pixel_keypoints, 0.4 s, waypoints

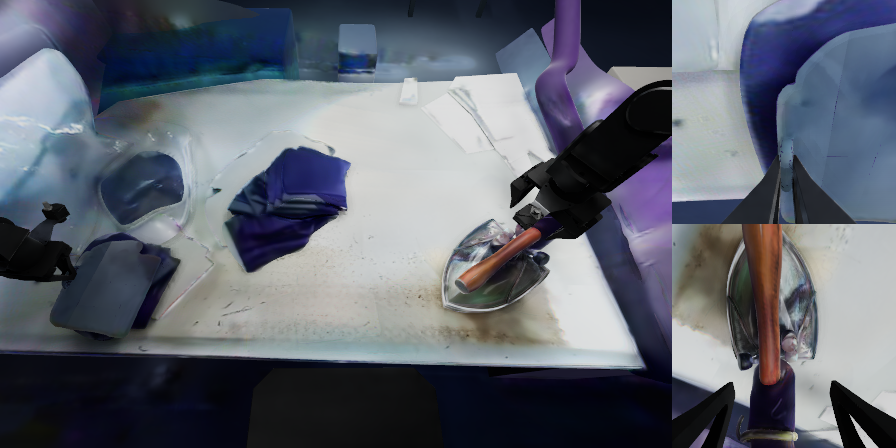R 343 -9 519, 0 49 87, -55 -73 41, 74. L -534 100 595, 1 50 87, 100 7 -5, 8. Base. Camera 636, 0 -50 -87

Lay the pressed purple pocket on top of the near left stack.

R746427501720524498674463502 L178538502238577502229575501
